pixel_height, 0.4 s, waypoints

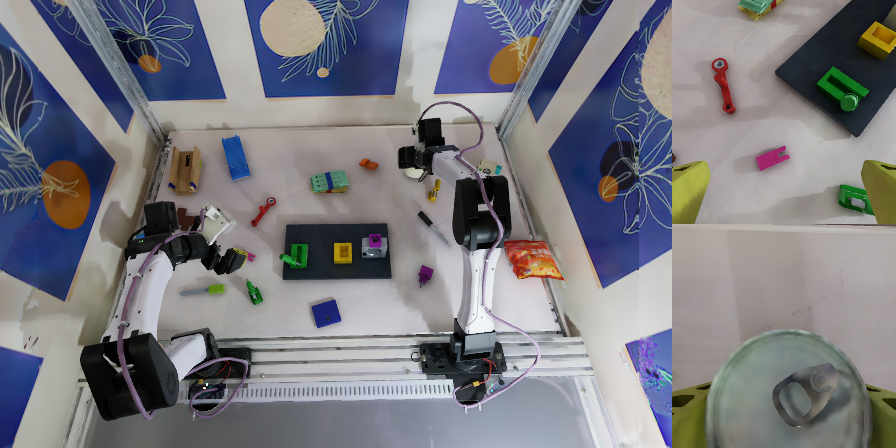R 234 889 757, -1 76 65, 100 -1 3, 71. L -273 805 424, 53 70 48, 67 -1 -74, 93. Camera 949, -2 86 51, 100 2 0

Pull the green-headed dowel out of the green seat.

R424153074511501501460 L232242144501501500500
